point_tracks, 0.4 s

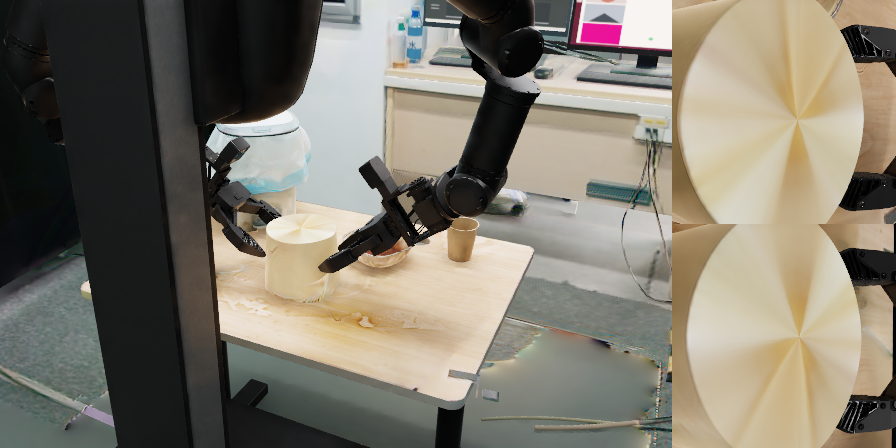R -16 71 1310, -73 40 55, 41 -38 83, 87. L -120 49 1353, 73 68 -6, -42 38 -83, 87. Camera 680, 0 -91 -42
0: (374.3, 236.1, 1.244)
1: (316.3, 271.6, 1.266)
2: (339.1, 248.5, 1.354)
10: (235.4, 208.1, 1.360)
11: (264.2, 259.1, 1.309)
12: (290.0, 237.8, 1.397)

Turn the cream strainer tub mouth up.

0: (370.7, 231.7, 1.242)
1: (313.0, 266.1, 1.267)
2: (334.6, 244.9, 1.350)
10: (237.9, 205.6, 1.353)
11: (268.5, 255.7, 1.305)
12: (292.1, 235.8, 1.388)
